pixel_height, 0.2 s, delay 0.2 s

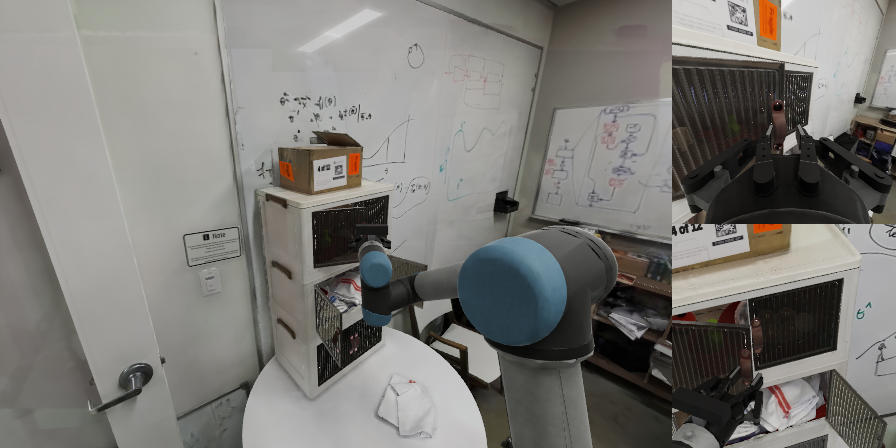R 105 327 851, 5 9 99, 100 -1 -5, 34. Camera 1009, 0 31 95, 100 1 0

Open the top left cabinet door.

R371241687500506500499
